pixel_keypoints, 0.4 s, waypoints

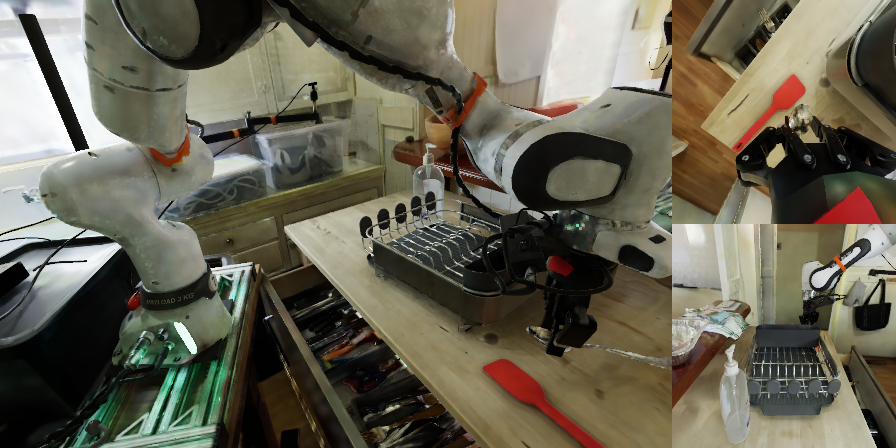R 326 171 497, 0 89 46, 34 -44 83, 39. Camera 494, -11 -90 -43

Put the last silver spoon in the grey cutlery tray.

R704611447676712494676697428
